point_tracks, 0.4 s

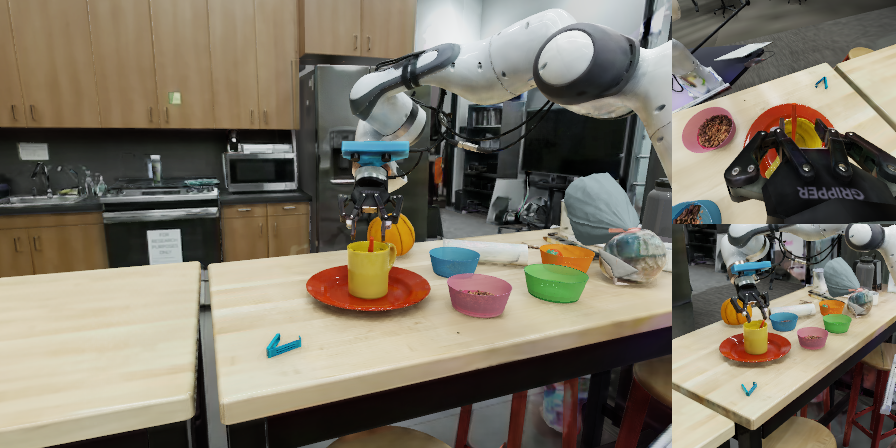R 65 22 811, -9 82 -57, -99 -2 12, 56. Camera 337, -1 -98 -22
0: (370.7, 188.8, 0.880)
1: (387.4, 235.2, 0.806)
2: (349.4, 234.3, 0.816)

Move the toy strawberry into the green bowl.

0: (378.5, 165.6, 0.874)
1: (396.7, 210.7, 0.804)
2: (358.6, 210.3, 0.812)
